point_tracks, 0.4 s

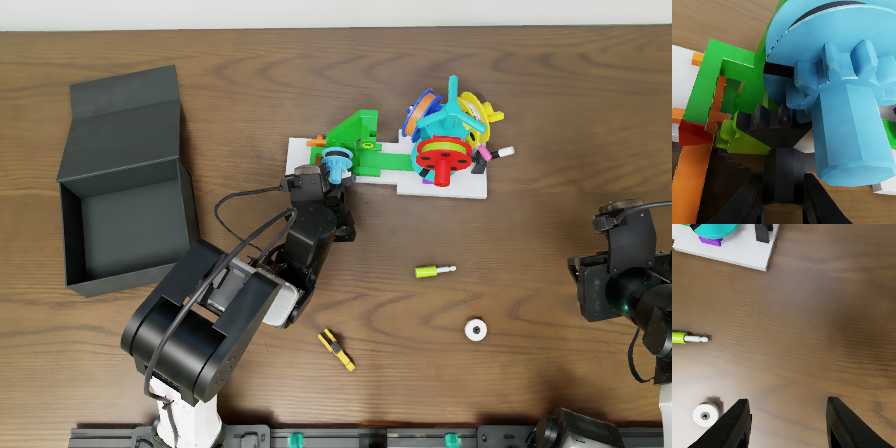R 322 49 720, -10 -27 96, 98 -19 5, 36. L -1 -53 929, 27 -66 70, 91 -5 -40, 18. Camera 915, -2 -33 -94
0: (646.9, 299.9, 0.605)
1: (567.0, 266.4, 0.718)
2: (608.9, 258.2, 0.721)
10: (313.3, 241.4, 0.845)
11: (345.7, 191.1, 0.922)
12: (324.8, 192.8, 0.937)

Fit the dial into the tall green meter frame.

0: (646.7, 300.0, 0.605)
1: (566.7, 266.5, 0.718)
2: (608.8, 258.1, 0.721)
10: (298.3, 250.2, 0.862)
11: (336.5, 200.3, 0.931)
12: (328.0, 203.0, 0.945)
